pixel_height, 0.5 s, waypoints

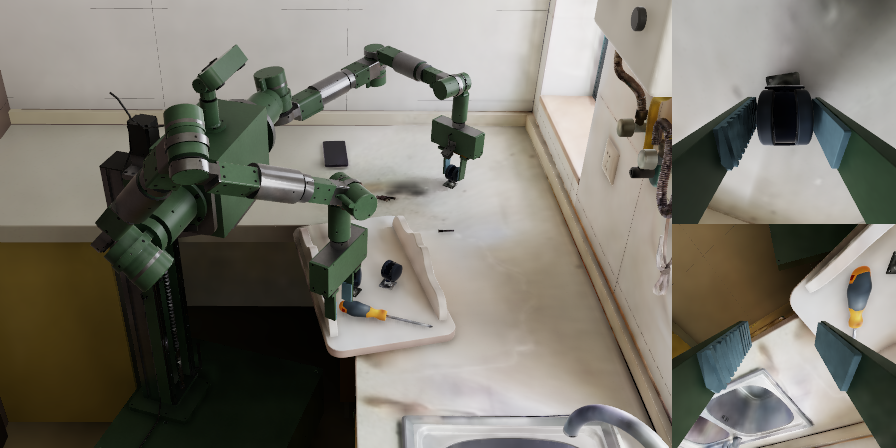R 6 1058 1256, 0 100 0, 50 0 86, 59. L 342 1187 2001, 0 100 0, -70 0 71, 47. Camera 1226, 0 56 83, 100 0 0

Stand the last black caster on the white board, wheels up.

R339304168500500500499 L454172039500500500453
